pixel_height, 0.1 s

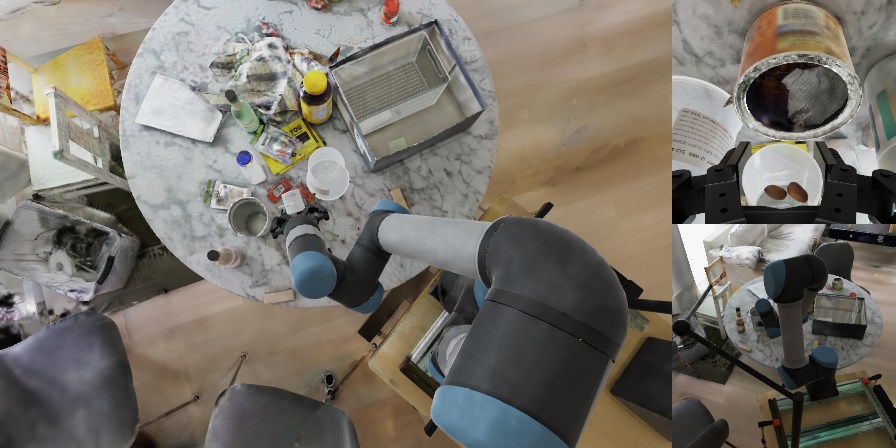R -95 869 151, -20 80 56, -94 0 -34, 43. Camera 966, 0 99 13, 100 0 0

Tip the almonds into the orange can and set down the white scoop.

R296210095511499504499
